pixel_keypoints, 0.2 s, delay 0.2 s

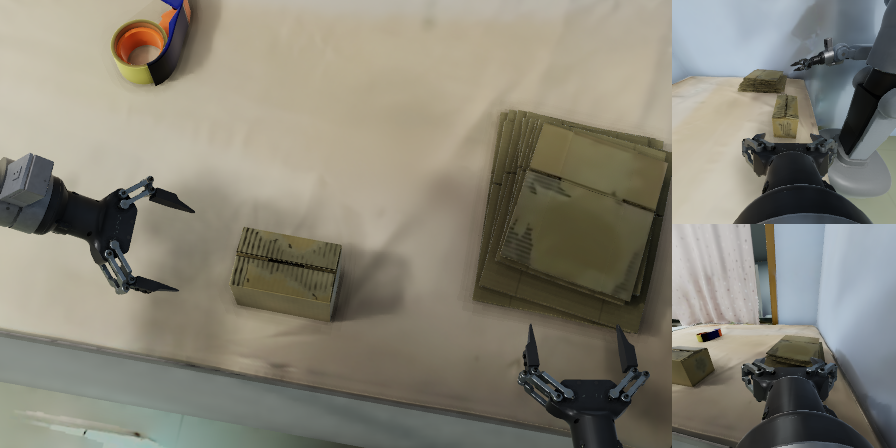R 287 121 1070, -1 -81 59, 100 1 3, 103. L -187 34 1113, 80 30 52, -13 93 -34, 103. Camera 1167, 0 -35 -94

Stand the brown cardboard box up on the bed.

L273484505348604503371468502
